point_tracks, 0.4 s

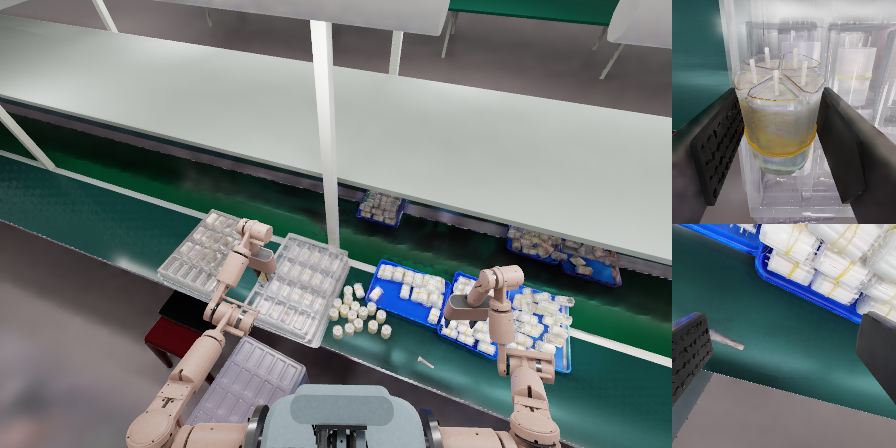R 452 369 1177, 4 64 77, 100 0 -5, 82. L -297 215 1318, 3 63 77, 93 28 -26, 40. Camera 1343, -3 -63 -77
0: (467.9, 309.9, 1.085)
1: (444.8, 324.0, 1.180)
2: (473.0, 324.3, 1.175)
10: (257.7, 260.3, 1.225)
11: (270.3, 278.4, 1.310)
12: (257.8, 273.8, 1.326)

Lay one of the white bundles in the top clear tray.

0: (467.9, 309.9, 1.085)
1: (444.8, 323.9, 1.180)
2: (472.9, 324.2, 1.175)
10: (259.2, 263.8, 1.246)
11: (270.3, 281.0, 1.333)
12: (260.1, 277.2, 1.345)
